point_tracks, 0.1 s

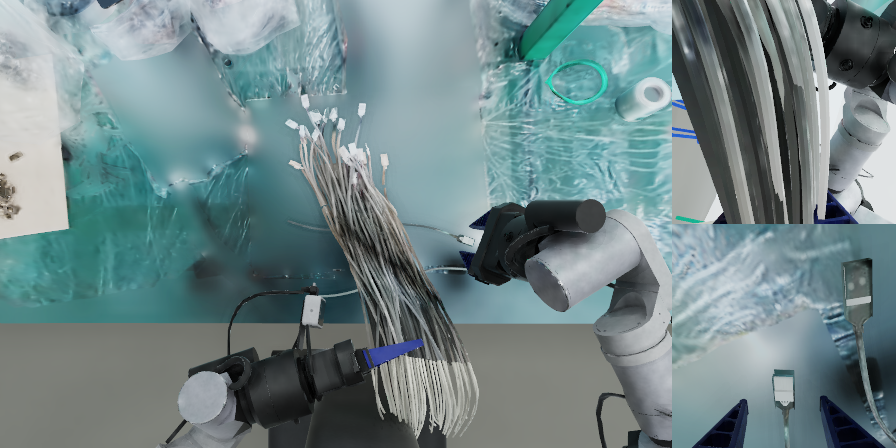R 219 27 826, -14 -2 99, -36 93 -3, 44. L 107 163 687, 93 -36 3, -9 -32 -94, 27. Camera 851, -2 -4 -100
0: (504.2, 245.1, 0.707)
1: (476.8, 222.3, 0.827)
2: (463.3, 258.7, 0.825)
10: (332.5, 376.1, 0.684)
11: (415.8, 342.3, 0.665)
12: (414.0, 345.5, 0.709)

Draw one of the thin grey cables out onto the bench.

0: (503.6, 245.1, 0.710)
1: (476.3, 222.4, 0.830)
2: (463.0, 258.8, 0.828)
10: (332.4, 376.0, 0.684)
11: (415.2, 343.3, 0.678)
12: (414.4, 344.6, 0.697)
